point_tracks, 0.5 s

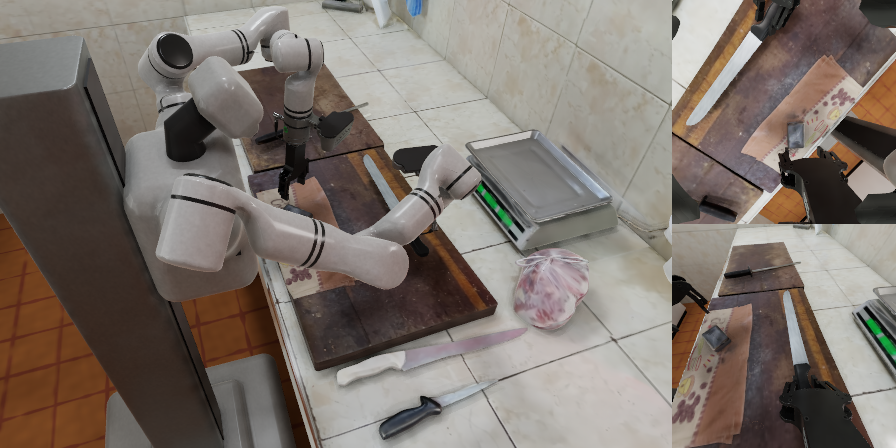R 162 2 1112, -11 26 96, 98 -14 15, 32. L -99 -86 1135, -11 67 74, -51 59 -62, 62. Camera 867, 0 -72 -69
0: (421.9, 209.6, 0.996)
1: (396.4, 226.6, 1.108)
2: (418.3, 223.3, 1.115)
10: (296.0, 146.2, 1.047)
11: (283.2, 196.6, 1.110)
12: (303.1, 177.4, 1.160)

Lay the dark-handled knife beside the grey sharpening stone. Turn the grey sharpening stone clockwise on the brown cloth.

0: (386.3, 232.1, 0.975)
1: (355.4, 250.5, 1.073)
2: (366.9, 243.2, 1.089)
10: (295.9, 146.3, 1.046)
11: (283.1, 196.8, 1.109)
12: (303.1, 177.4, 1.160)
